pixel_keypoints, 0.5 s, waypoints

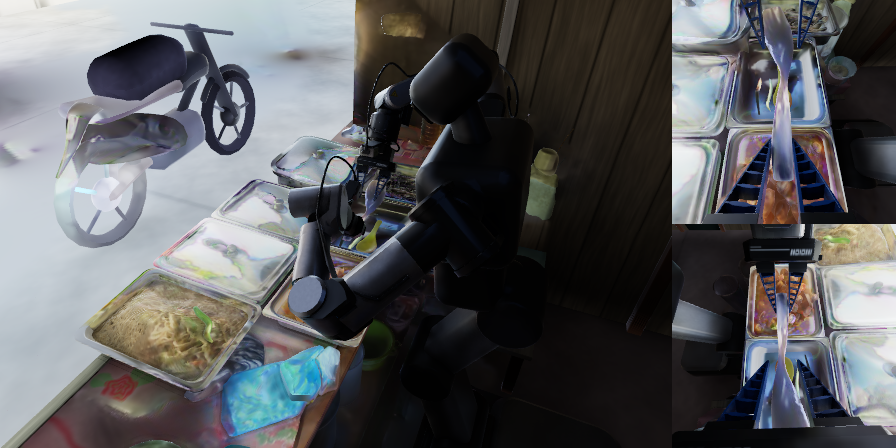R 92 -83 1340, -23 97 4, -92 -23 33, 40. L 39 26 1275, 27 25 93, 92 23 -33, 26. Camera 926, 0 -82 -58

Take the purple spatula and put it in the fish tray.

R536430502538494501516486504 L503498500518515503510512497
